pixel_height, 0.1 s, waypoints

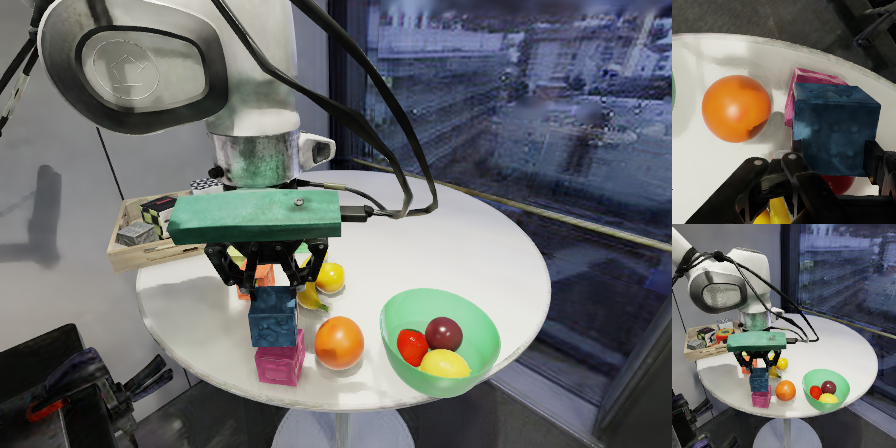R -80 279 308, -1 100 0, -100 -1 -8, 45. Camera 400, 0 48 88, 100 1 0

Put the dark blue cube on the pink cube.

R278308105500499500459
